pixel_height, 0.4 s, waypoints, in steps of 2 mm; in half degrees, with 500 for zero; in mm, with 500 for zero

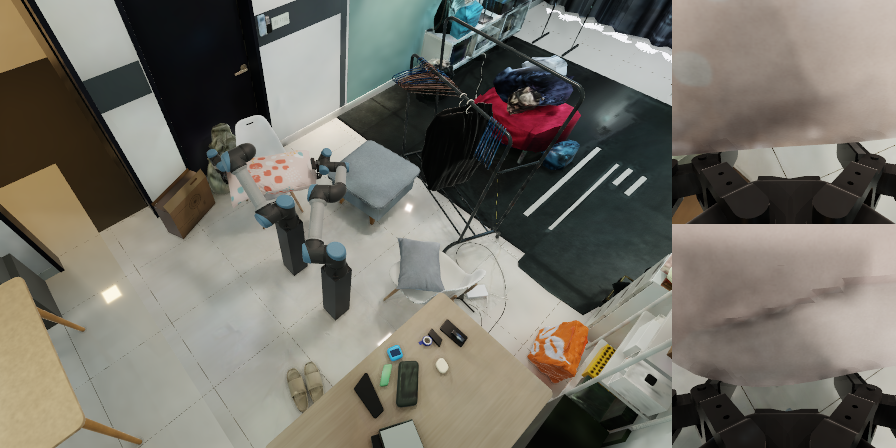R -160 2235 2168, -32 93 15, -21 -23 95, 82. L -856 2217 2090, 14 99 4, 29 0 -96, 85. Camera 2728, 0 80 60, 100 0 0

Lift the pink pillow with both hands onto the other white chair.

R315174245500499500501 L227180253500500499499
